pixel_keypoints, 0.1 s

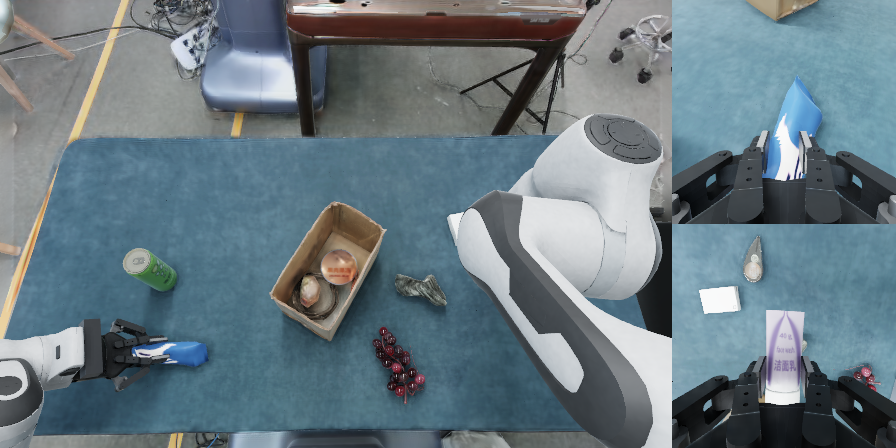R 266 47 662, -1 40 92, 8 92 -40, 30. L -361 255 782, 65 13 75, 29 87 -40, 26. Camera 875, 1 -39 -92

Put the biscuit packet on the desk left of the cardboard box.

R685500500652533491655549509 L265697505334712495329656508
